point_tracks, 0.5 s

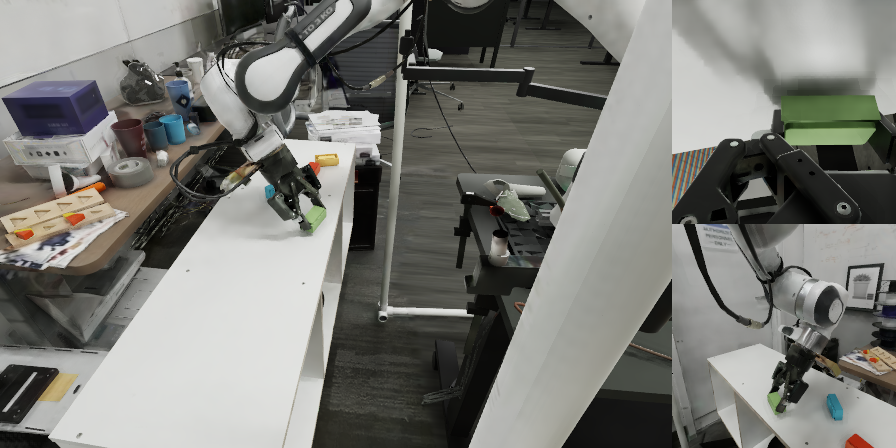R -48 -13 803, 52 79 33, 43 -58 69, 64. Camera 497, 0 -80 -60
0: (282.2, 171.6, 0.763)
1: (304.3, 229.2, 0.774)
2: (322.7, 207.2, 0.832)

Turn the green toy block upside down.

0: (278.6, 174.9, 0.769)
1: (305.0, 226.9, 0.790)
2: (314.6, 215.8, 0.822)
